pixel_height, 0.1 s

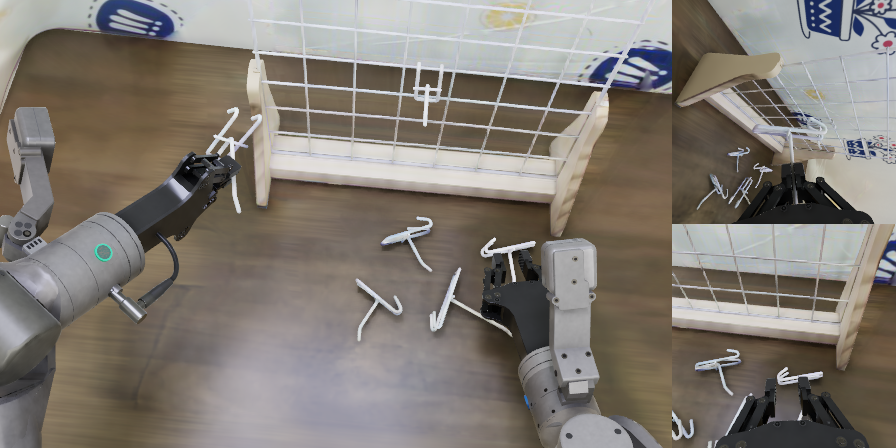R 186 819 342, -9 42 90, 100 0 10, 21. L -97 654 363, 53 45 72, 41 -88 25, 3. Camera 905, 0 90 43, 100 0 0

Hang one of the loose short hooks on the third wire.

R527280062495498500501 L264124289500504474497
